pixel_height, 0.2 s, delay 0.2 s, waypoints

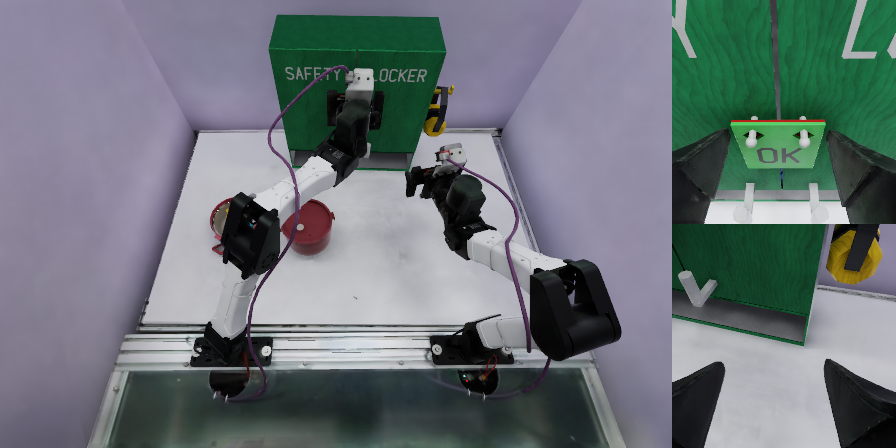R 230 653 533, -22 9 97, 97 -1 22, 81. L 46 553 671, 4 1 100, 100 0 -4, 81. Camera 850, 0 87 49, 100 0 0

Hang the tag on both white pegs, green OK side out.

R423171196500499500499 L355111296501501499501
